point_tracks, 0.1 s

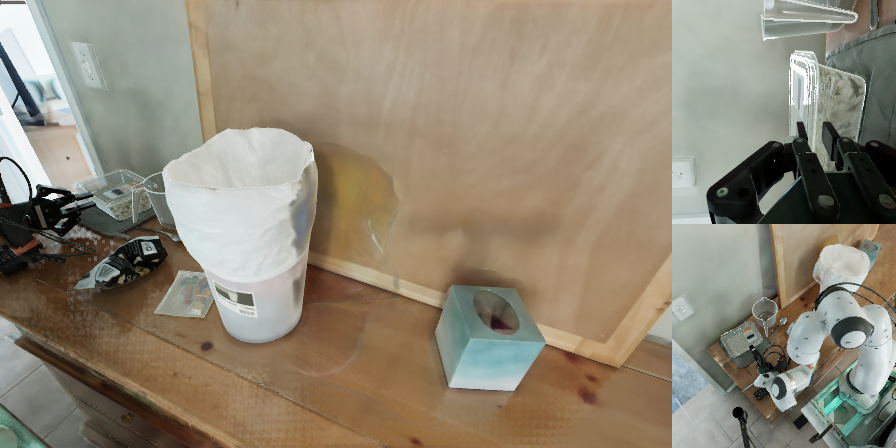R -634 -60 833, 56 -38 73, -8 86 51, 22. Camera 525, 5 -82 -56
0: (29.0, 217.7, 0.745)
1: (85.2, 192.9, 0.822)
2: (90.3, 207.5, 0.843)

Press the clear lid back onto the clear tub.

0: (13.9, 215.9, 0.721)
1: (74.5, 192.2, 0.802)
2: (79.3, 210.2, 0.824)
